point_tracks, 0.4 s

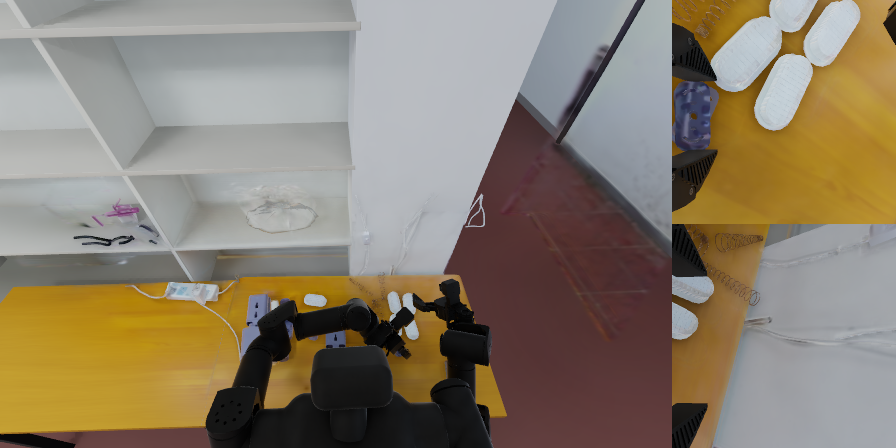R 343 255 1168, -26 -20 94, 94 -25 21, 108. L 237 451 1135, 35 44 82, 57 60 -57, 65. Camera 1170, -1 -68 -73
0: (443.3, 303.9, 1.055)
1: (410.0, 295.0, 1.155)
2: (439.2, 285.0, 1.182)
10: (392.8, 340.0, 1.036)
11: (407.1, 353.6, 1.110)
12: (391.5, 334.9, 1.159)

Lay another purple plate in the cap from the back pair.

10: (377.0, 328.8, 1.011)
11: (389.7, 341.0, 1.091)
12: (383.0, 330.3, 1.119)
